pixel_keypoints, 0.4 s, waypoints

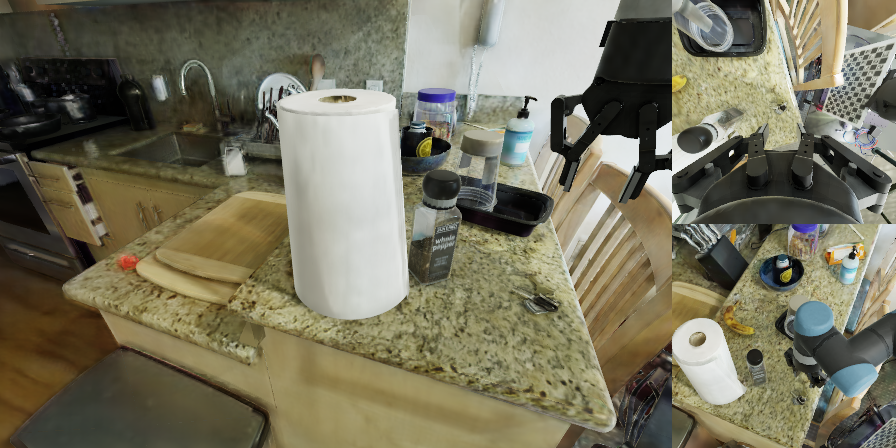R 297 -48 367, 3 86 51, 78 30 -55, 44. Camera 355, -3 -85 -52

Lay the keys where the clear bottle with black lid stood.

R811252494726420500800441493
